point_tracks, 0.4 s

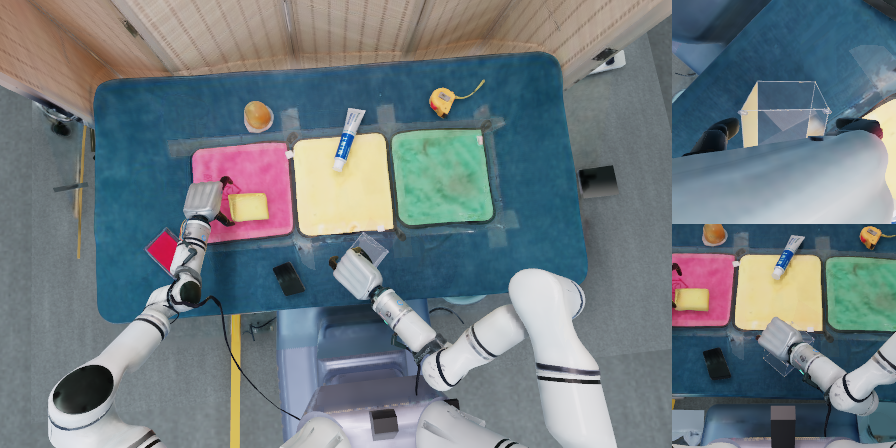R 49 116 791, -1 11 99, -82 -57 6, 94, tips -13 75 144, -18 154 149, -26 80 94, -40 82 78, -56 83 70. L -285 -54 836, 42 7 90, -7 -99 11, 101, tips 17 70 144, 29 160 145, 28 78 83, 42 83 73, 66 78 80. Camera 884, 0 -12 -99
0: (358.9, 271.1, 0.671)
1: (373.5, 282.4, 0.787)
2: (337.0, 256.4, 0.794)
3: (-0.013, 0.075, 0.144)
4: (-0.018, 0.154, 0.149)
5: (-0.026, 0.080, 0.094)
6: (-0.040, 0.082, 0.078)
7: (-0.056, 0.083, 0.070)
10: (193.6, 197.7, 0.728)
11: (230.1, 182.5, 0.843)
12: (231.5, 226.4, 0.829)
13: (0.017, 0.070, 0.144)
14: (0.029, 0.160, 0.145)
15: (0.028, 0.078, 0.083)
16: (0.042, 0.083, 0.073)
17: (0.066, 0.078, 0.080)

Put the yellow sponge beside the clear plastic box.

0: (358.2, 271.2, 0.691)
1: (373.2, 282.6, 0.806)
2: (336.5, 256.6, 0.814)
10: (204.2, 200.7, 0.765)
11: (237.9, 186.2, 0.880)
12: (239.3, 227.5, 0.866)
